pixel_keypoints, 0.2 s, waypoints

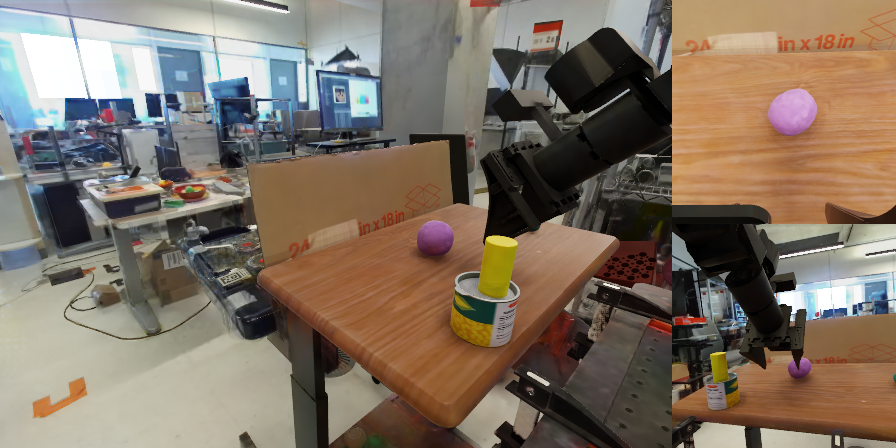R 236 15 452, -45 44 77, 78 -22 58, 74. Camera 240, -1 -94 -33

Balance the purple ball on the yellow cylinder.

R735433561633504562668485550
